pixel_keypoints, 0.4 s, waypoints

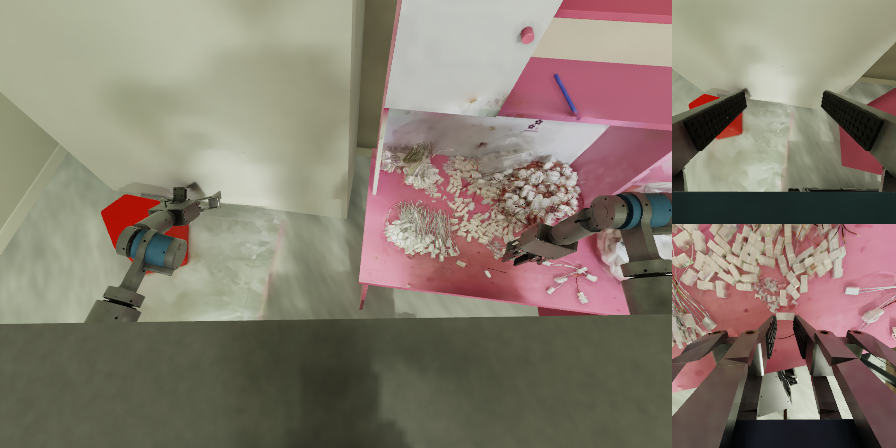R 479 97 874, 7 33 94, 93 31 -17, 23. L -387 -85 931, -1 -33 94, 100 -3 0, 92. Base. Camera 886, -2 -46 -89

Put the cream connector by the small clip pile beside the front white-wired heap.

R691536487662550488675557490 L350474500385456500350458500 B500500500
